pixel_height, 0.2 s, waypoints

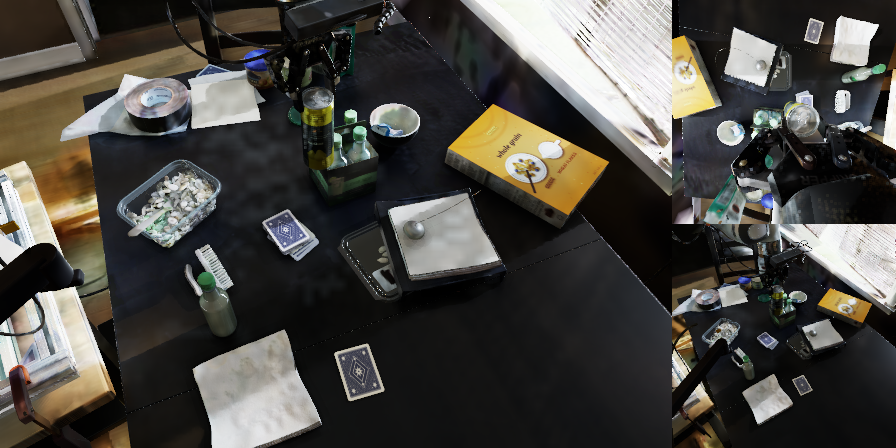R -37 533 667, 8 98 -16, -86 -1 -51, 56. Camera 844, 0 79 61, 100 1 0

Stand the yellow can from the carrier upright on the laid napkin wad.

R308117304505514499460
